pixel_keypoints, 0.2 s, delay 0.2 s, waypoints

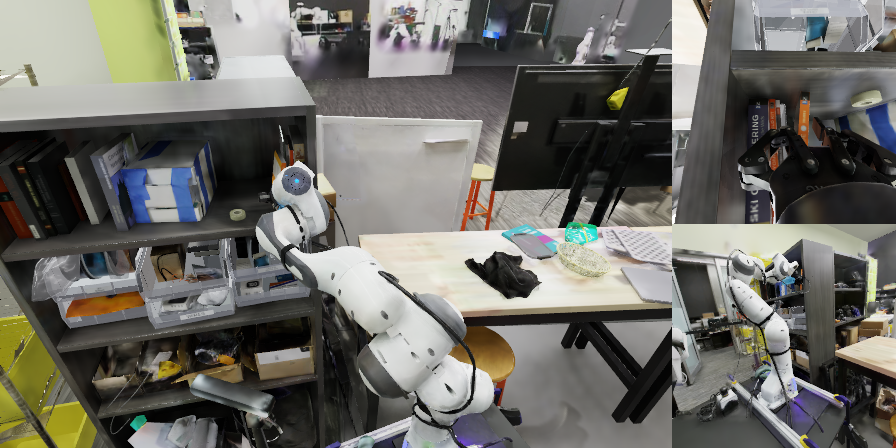R -181 -77 1182, -26 7 96, -96 7 -26, 39. Camera 1129, 0 -84 -54

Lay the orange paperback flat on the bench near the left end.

R448455501452463500436463502
